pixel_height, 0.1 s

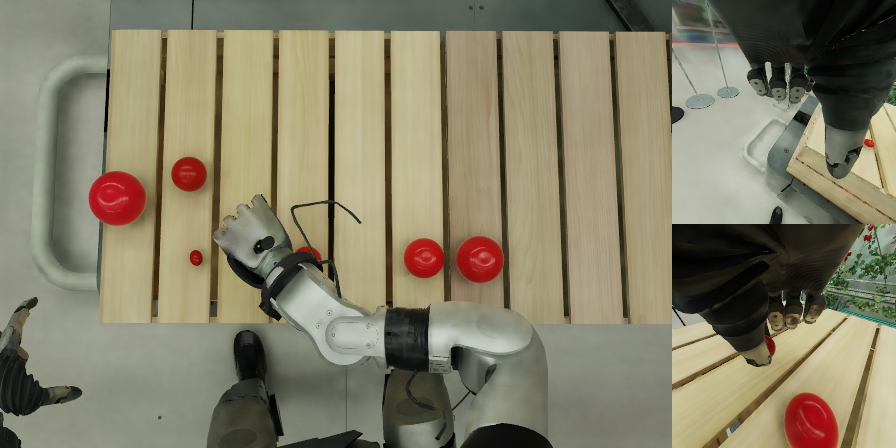R -99 789 65, 0 100 -2, 72 -2 -70, 25, tips -7 -84 134, -9 -124 138, 3 -89 86, 15 -87 85, 32 -94 83. L -307 730 -57, 42 90 8, -47 13 87, 93, tips -9 50 135, -13 165 126, 9 88 86, 22 90 84, 38 96 78. Camera 1105, 1 99 12, 100 -1 0

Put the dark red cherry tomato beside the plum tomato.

R250256313501500500492t500500500m500500500 L050357375500500500500m500500500r500500500
